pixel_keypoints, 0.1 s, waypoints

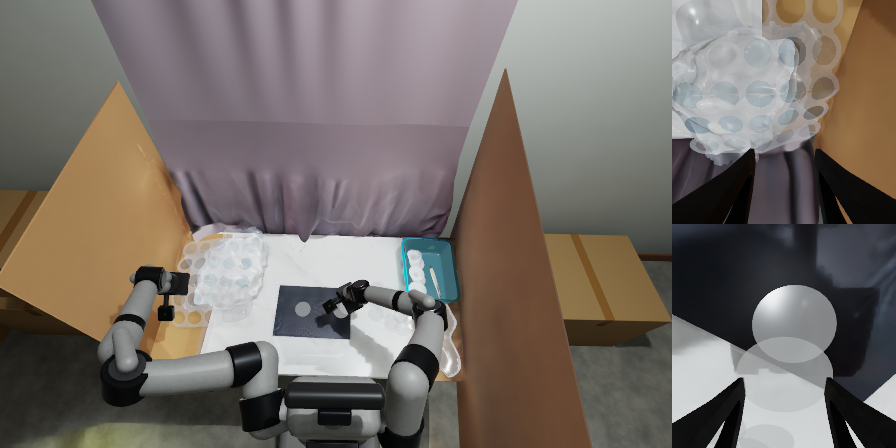R 51 320 1410, -3 57 82, -49 -72 48, 54. L -506 198 1155, -10 24 97, -99 -4 -10, 40. Camera 1387, 2 -56 -83

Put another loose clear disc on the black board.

R504602499508629503497613496 L332586501334591500357592501
